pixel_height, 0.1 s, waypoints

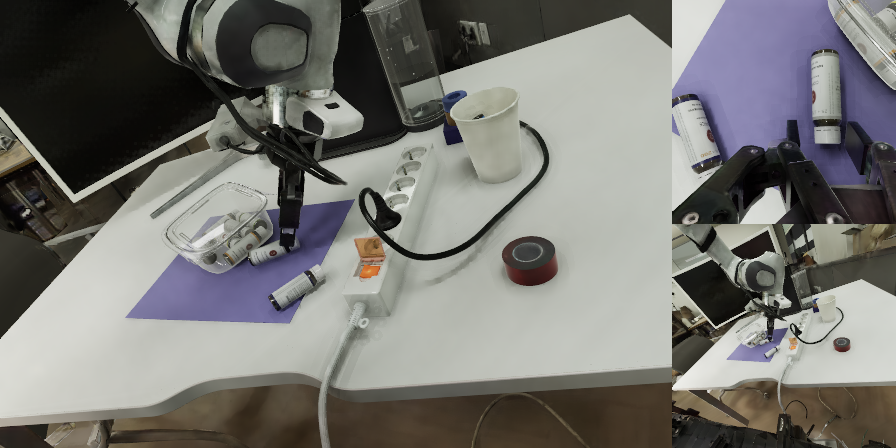R -211 333 557, -48 88 -7, -9 3 100, 41. Camera 374, -21 52 83, 93 38 0

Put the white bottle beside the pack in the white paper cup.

R283231039503499501499
